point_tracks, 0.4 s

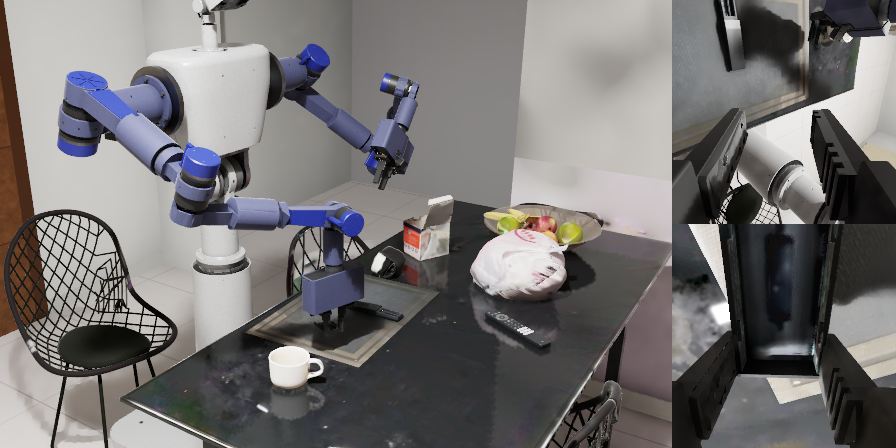R -4 241 1750, 1 94 35, 79 -22 57, 33. L 115 -111 1992, -35 89 -29, -43 -43 -79, 29. Camera 891, 0 -94 -34
0: (333.7, 280.9, 1.708)
1: (325.1, 331.7, 1.735)
2: (343.3, 324.9, 1.765)
10: (394.5, 142.6, 2.027)
11: (376.2, 177.5, 1.972)
12: (383.3, 186.2, 2.011)

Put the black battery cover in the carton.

0: (333.7, 280.9, 1.708)
1: (330.9, 329.5, 1.744)
2: (337.8, 326.9, 1.756)
10: (386.9, 138.0, 1.993)
11: (366.1, 171.8, 1.936)
12: (373.0, 181.6, 1.976)
